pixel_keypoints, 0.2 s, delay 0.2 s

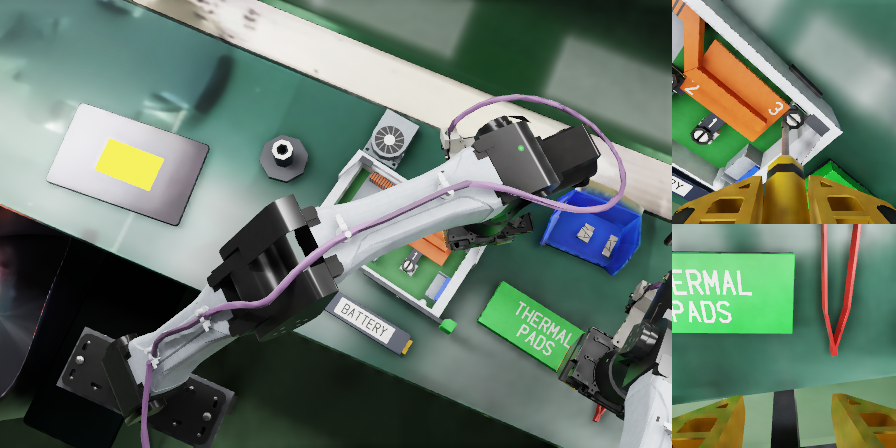R 300 181 945, 0 24 97, 85 51 -12, 40. L 163 8 996, -2 26 97, 98 -16 6, 19. Camera 1064, 0 -24 -97

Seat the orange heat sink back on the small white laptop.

R795724500733711500783756500 L654466490647501491628506493
